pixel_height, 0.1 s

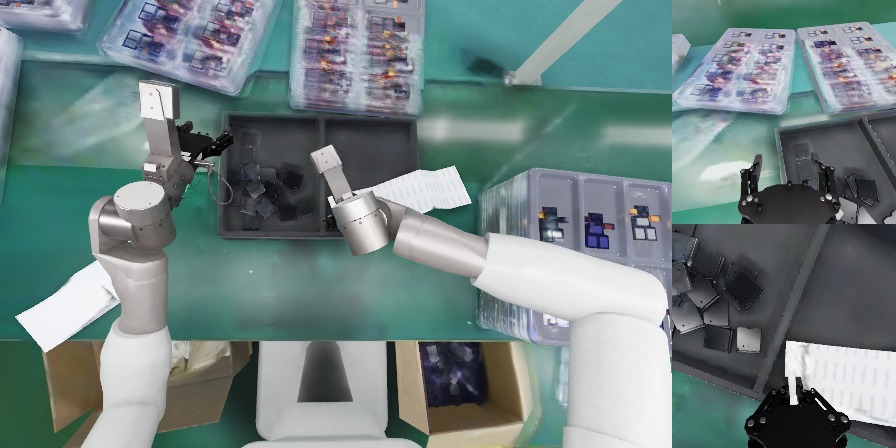R 42 701 134, -9 97 22, 92 -1 39, 9. L -231 592 287, 10 60 80, 99 3 -14, 70. Camera 751, 5 99 16, 100 -5 0

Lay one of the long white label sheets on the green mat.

R337218076508503514491
